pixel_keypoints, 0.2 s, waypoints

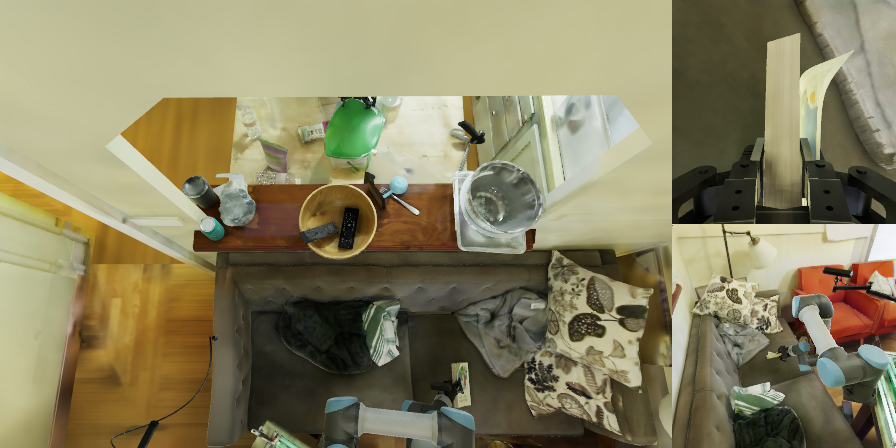R 574 751 1954, 56 -31 77, 77 -15 -62, 19. Camera 2268, 0 -27 -96

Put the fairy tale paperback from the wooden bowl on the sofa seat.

R610756502617732498620733505
